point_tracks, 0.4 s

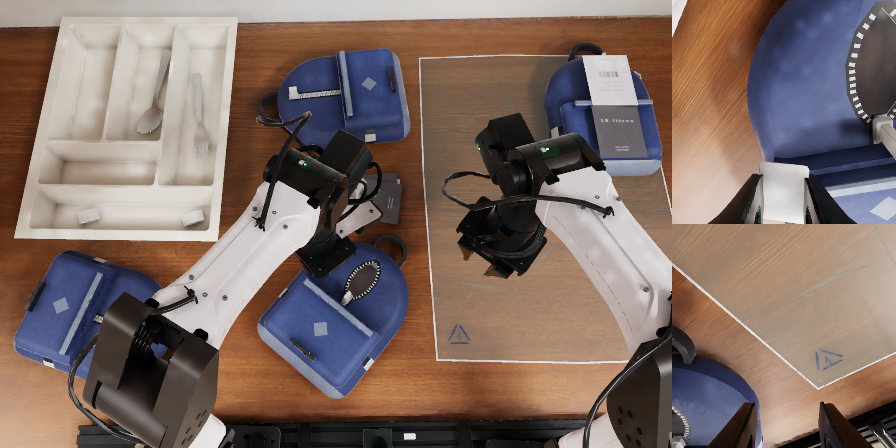R 206 53 791, -11 47 87, 78 59 -22, 31. L -28 48 809, 0 36 93, 64 72 -28, 20. Camera 896, -2 -32 -95
0: (512.9, 221.1, 0.686)
1: (465.3, 250.5, 0.796)
2: (495.3, 272.3, 0.785)
10: (313.7, 227.9, 0.697)
11: (325.6, 267.0, 0.804)
12: (308.7, 247.1, 0.815)

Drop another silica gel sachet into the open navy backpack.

0: (512.8, 221.1, 0.686)
1: (465.0, 250.4, 0.796)
2: (495.4, 272.5, 0.785)
10: (358.4, 236.8, 0.682)
11: (362.8, 267.9, 0.793)
12: (348.8, 256.3, 0.799)
